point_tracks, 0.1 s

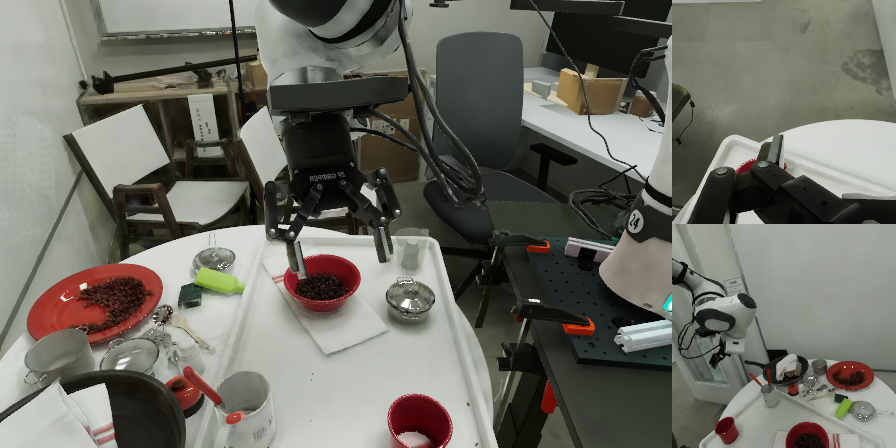R 9 49 449, 21 96 -20, -96 16 -25, 83. Camera 638, 0 -85 -52
0: (321.8, 164.3, 0.473)
1: (390.6, 261.9, 0.462)
2: (296.7, 280.1, 0.436)

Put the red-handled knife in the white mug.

done
